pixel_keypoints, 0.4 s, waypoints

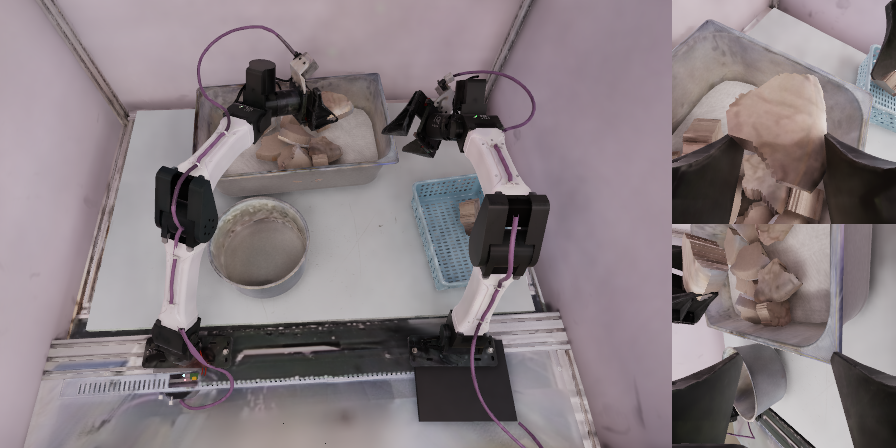R 150 -209 956, -65 -23 73, 65 33 68, 83. L -23 -285 983, 86 -26 43, 49 66 -57, 64. Camera 966, 1 -46 -89

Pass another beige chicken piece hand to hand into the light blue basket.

R596350516541320469552368491 L452340517503347497495322494
